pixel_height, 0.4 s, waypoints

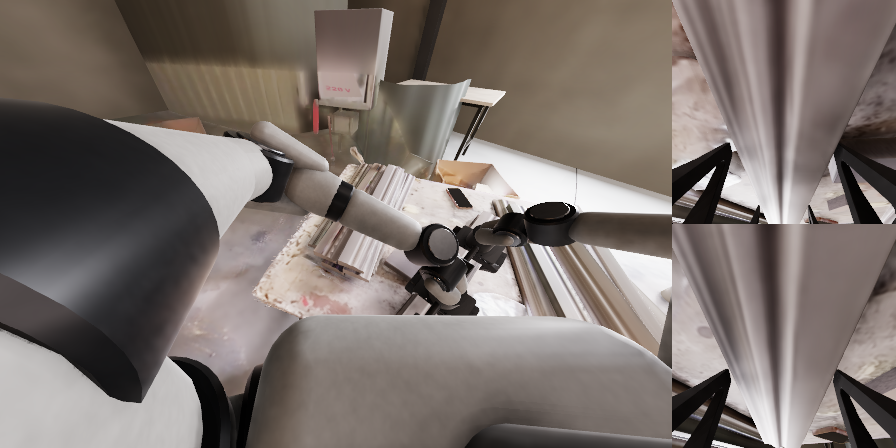R 387 468 320, 19 96 18, -68 0 73, 89. L 243 468 184, 20 96 19, -68 0 73, 89. Base. Camera 510, 0 72 70, 100 0 0

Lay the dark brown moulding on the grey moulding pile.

R473249080500500500501 L440296082500499500501
